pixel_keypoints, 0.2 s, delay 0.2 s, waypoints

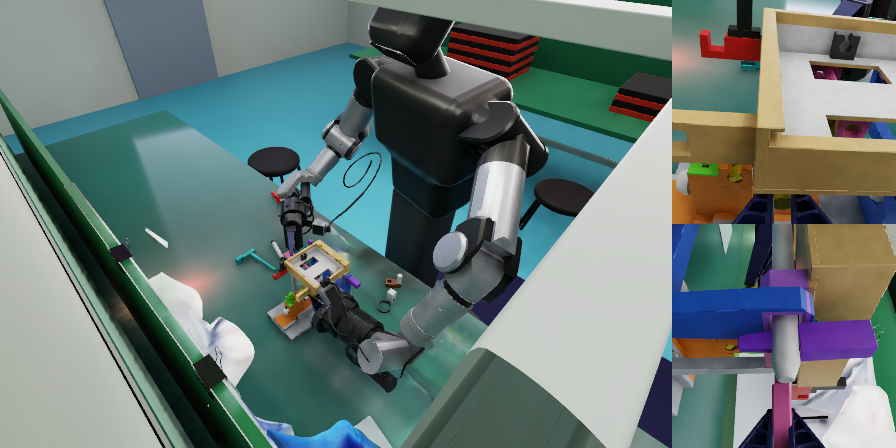R -126 90 1038, 14 65 -75, 1 -76 -65, 10. L -60 191 959, -62 -33 72, 75 -52 41, 11. Camera 871, 0 -76 -65

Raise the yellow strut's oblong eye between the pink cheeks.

R455507496458552494457545499 L506641500480604497475610502
